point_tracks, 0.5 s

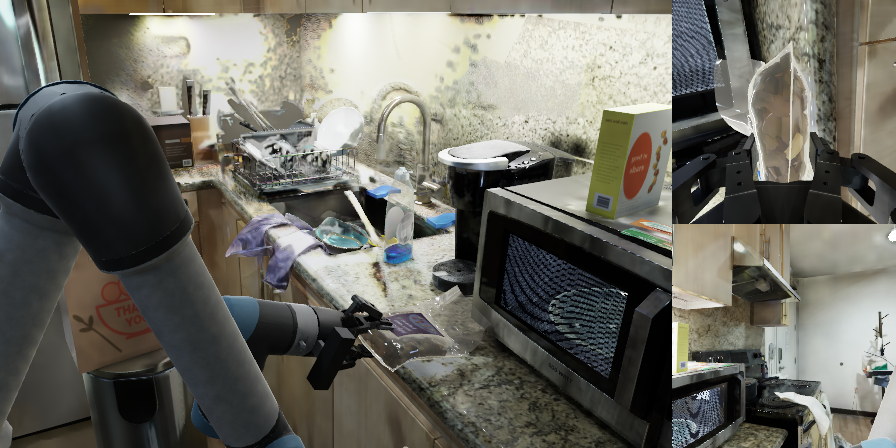R 68 189 918, 75 20 63, -43 87 24, 42. Camera 580, 0 -93 -36
0: (321.2, 332.3, 0.842)
1: (385.2, 322.3, 0.910)
2: (368.2, 352.9, 0.925)

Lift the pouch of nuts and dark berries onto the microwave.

0: (320.1, 326.0, 0.834)
1: (379.3, 326.2, 0.907)
2: (373.2, 337.4, 0.912)
